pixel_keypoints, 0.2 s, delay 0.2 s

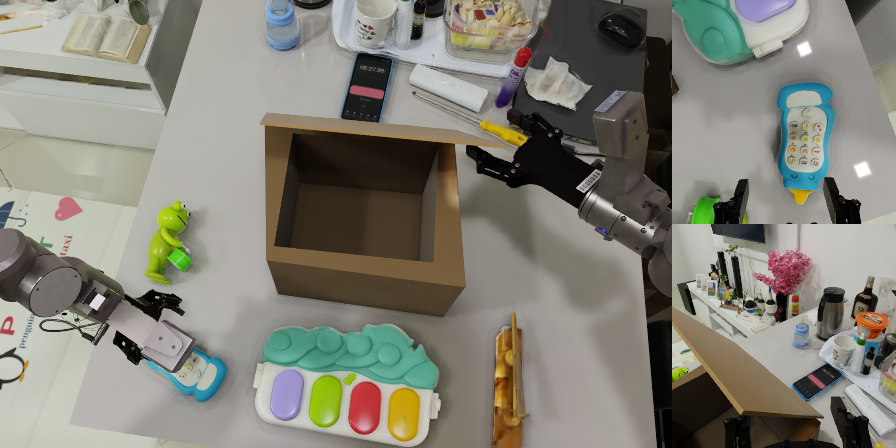R 201 -112 692, -65 -56 52, 74 -61 27, 70. L -260 161 820, 23 44 87, -51 81 -28, 69. Camera 927, 0 -40 -92

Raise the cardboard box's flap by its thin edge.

R742317498638281514692230510 L292647522306722517347648523
